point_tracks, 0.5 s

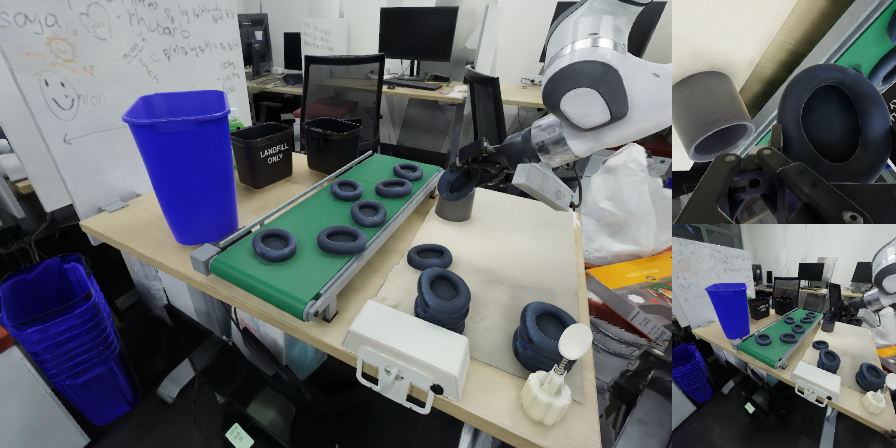R 276 -103 720, -51 22 83, -84 -34 -43, 76. Camera 465, 0 -85 -53
0: (517.3, 154.5, 0.620)
1: (478.3, 184.8, 0.740)
2: (448.3, 167.1, 0.699)

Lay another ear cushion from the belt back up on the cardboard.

0: (536.7, 151.8, 0.677)
1: (492.7, 166.8, 0.798)
2: (473.1, 160.2, 0.759)
